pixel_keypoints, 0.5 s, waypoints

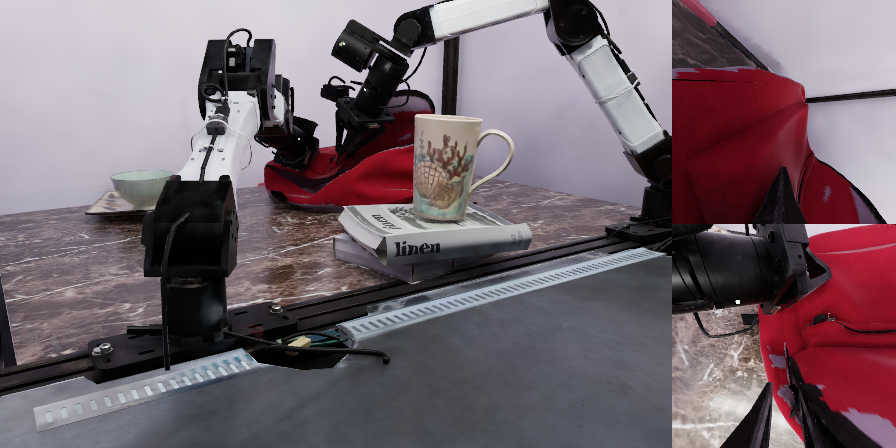R 20 -145 1125, -41 69 59, 72 -16 68, 28. L -47 -152 1275, 41 13 90, 34 -94 -2, 0. Camera 269, -1 -97 -25

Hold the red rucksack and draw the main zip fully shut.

R538317495503399497519395493 L451374500479391501475404500
